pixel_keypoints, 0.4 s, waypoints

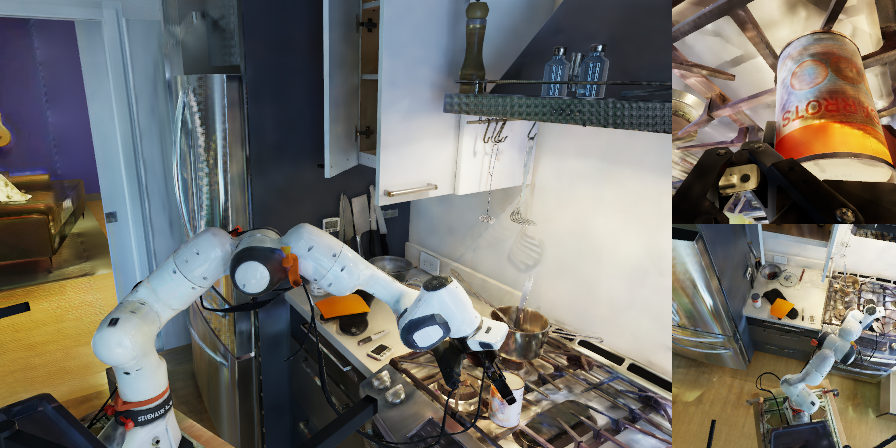R 410 403 1120, 55 80 25, -1 -29 96, 74. Camera 842, 0 -95 -30

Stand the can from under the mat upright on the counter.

R647668487674734504666713471
